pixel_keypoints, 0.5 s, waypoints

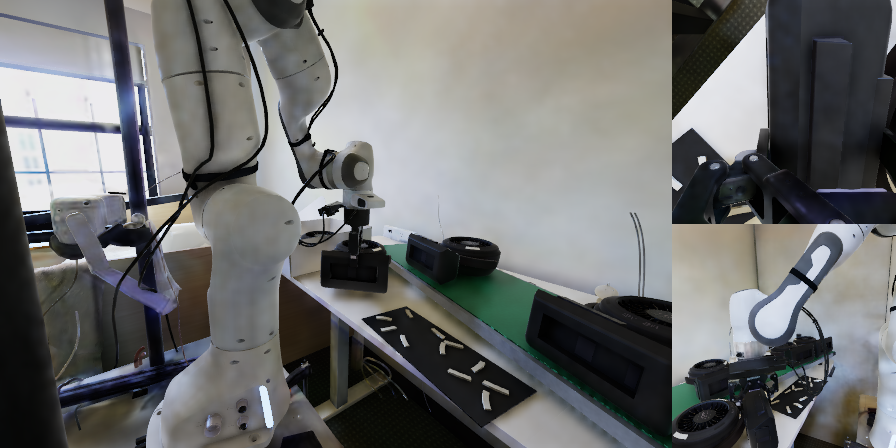R 58 113 824, -2 98 19, 19 -18 97, 78. Camera 381, 1 -98 -20

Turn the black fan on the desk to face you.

R518506491514570505520556487
